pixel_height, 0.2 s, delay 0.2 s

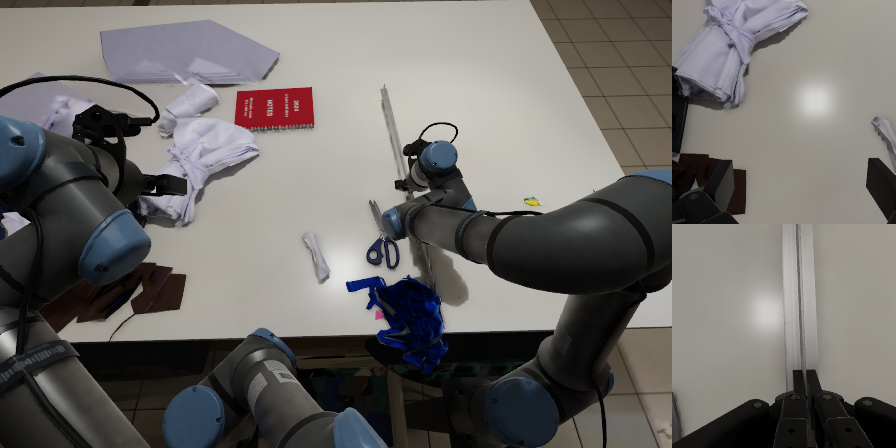R 235 903 637, -2 93 36, 99 -2 10, 4. L -333 534 372, 0 88 47, 100 -1 2, 88. Camera 949, 0 87 49, 100 0 0

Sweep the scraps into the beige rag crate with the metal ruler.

R403189056503501500496 L159191415
